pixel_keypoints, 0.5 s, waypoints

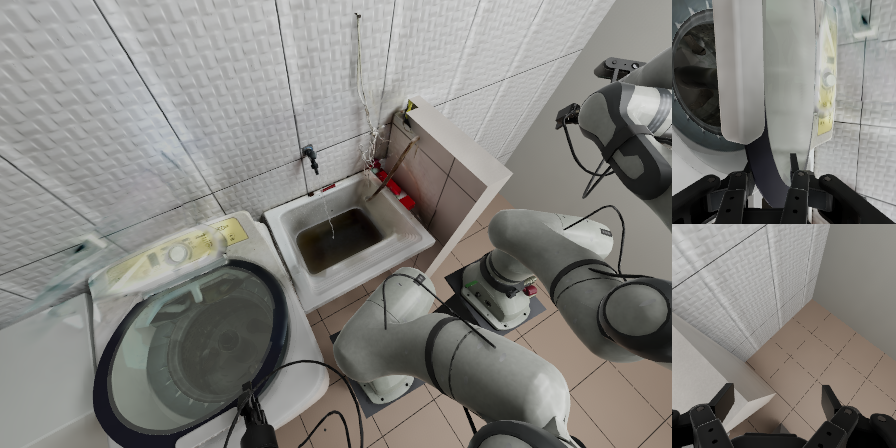R 665 -263 802, 17 5 98, 95 27 -18, 88. L -220 428 738, -40 -37 84, -25 -84 -48, 36. Camera 1059, 0 -51 -86

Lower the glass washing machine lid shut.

R770331500716353500759365500 L436828624421753596429768604
